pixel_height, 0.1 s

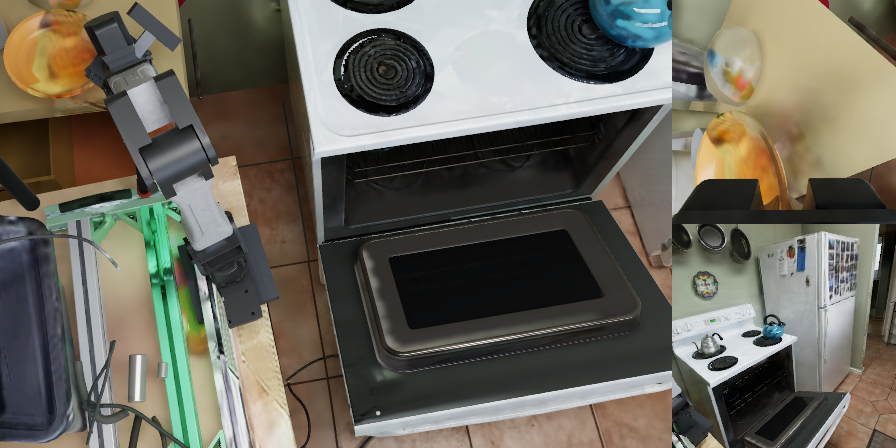R -424 1100 710, -42 65 64, 66 70 -28, 7. Camera 1173, 0 93 36, 100 0 0

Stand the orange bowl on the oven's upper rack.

R095073079501499501493
